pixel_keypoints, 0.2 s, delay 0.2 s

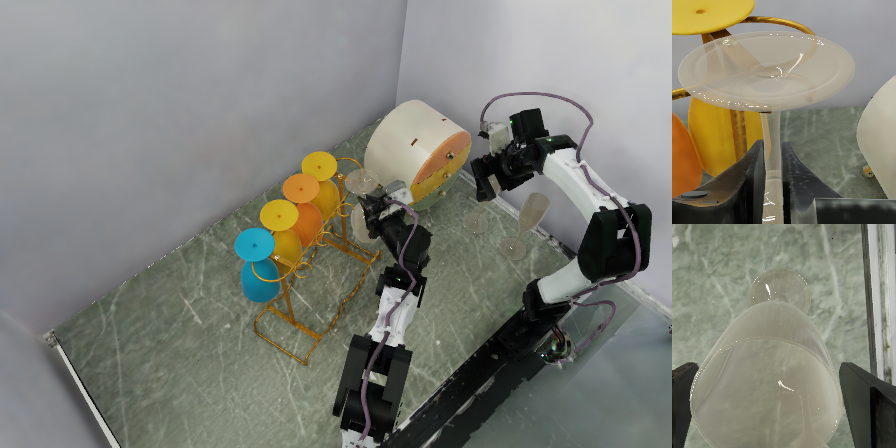R 387 -89 1253, -29 12 95, 85 -43 31, 80. L 60 -54 1074, -50 -78 37, 86 -45 22, 8. Camera 1153, 0 -57 -82

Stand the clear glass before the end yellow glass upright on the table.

R704411438650438441685411445 L577536468549463467540469469
